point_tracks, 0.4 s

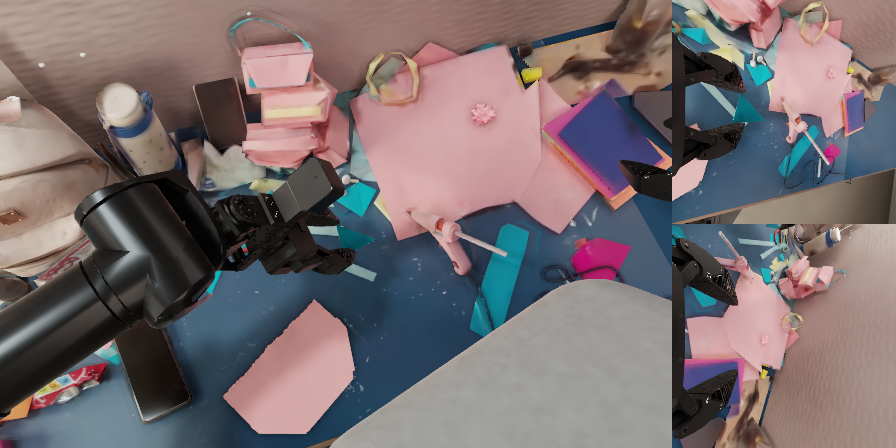R 412 -113 730, -52 -37 77, 77 -60 23, 92. L 9 20 783, 56 3 83, 43 84 -32, 46. Camera 873, 0 -36 -93
0: (733.4, 166.5, 0.637)
1: (610.7, 165.0, 0.717)
2: (663.2, 118.5, 0.743)
10: (290.1, 236.7, 0.684)
11: (351.8, 257.0, 0.773)
12: (332.3, 218.5, 0.794)

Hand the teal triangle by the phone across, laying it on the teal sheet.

10: (296.2, 239.0, 0.680)
11: (356.2, 259.9, 0.769)
12: (338.3, 223.2, 0.789)
